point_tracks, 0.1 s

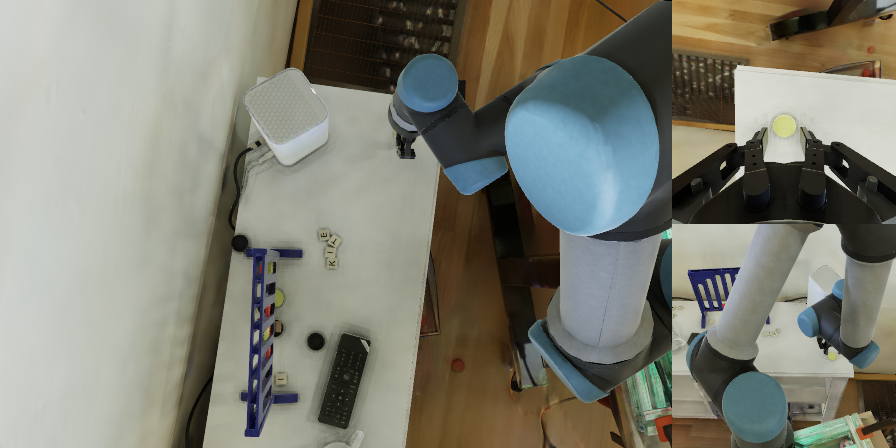R 120 -170 1067, -1 6 100, -3 100 -6, 40. Camera 1088, 0 -7 -100
0: (411.7, 113.1, 0.947)
1: (403.2, 113.1, 1.068)
2: (402.3, 146.1, 1.065)

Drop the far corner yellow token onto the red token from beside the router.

0: (411.8, 115.5, 0.959)
1: (403.5, 115.3, 1.080)
2: (402.6, 148.0, 1.077)
